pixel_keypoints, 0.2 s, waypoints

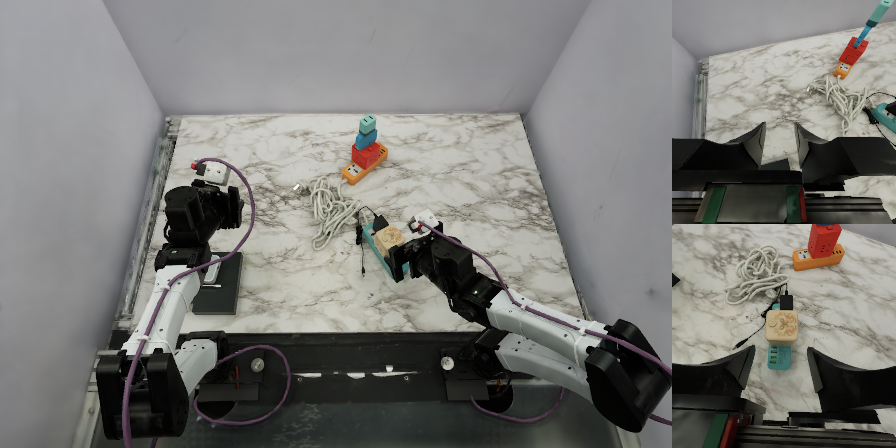R 161 59 953, -46 -48 75, 86 -44 25, 85. L -243 -56 924, 21 -63 75, 97 20 -11, 45. Camera 960, 0 -49 -87

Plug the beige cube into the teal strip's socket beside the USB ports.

done
